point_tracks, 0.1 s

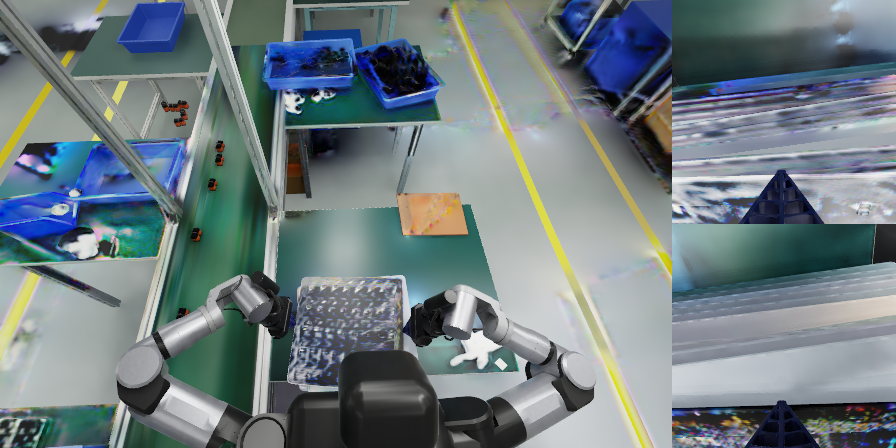R 222 343 1009, -24 47 85, -10 86 -50, 0. L -138 326 1026, 26 50 82, 9 -86 50, 0. Camera 1243, -1 -50 -87
0: (422.9, 323.5, 0.907)
1: (405.2, 327.7, 1.014)
2: (405.3, 334.1, 1.004)
10: (278.4, 313.9, 0.927)
11: (294.1, 320.6, 1.031)
12: (293.1, 326.9, 1.021)

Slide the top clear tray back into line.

0: (422.4, 322.9, 0.905)
1: (404.3, 326.9, 1.012)
2: (404.5, 333.4, 1.002)
10: (280.9, 314.6, 0.922)
11: (296.7, 321.0, 1.026)
12: (295.8, 327.3, 1.016)
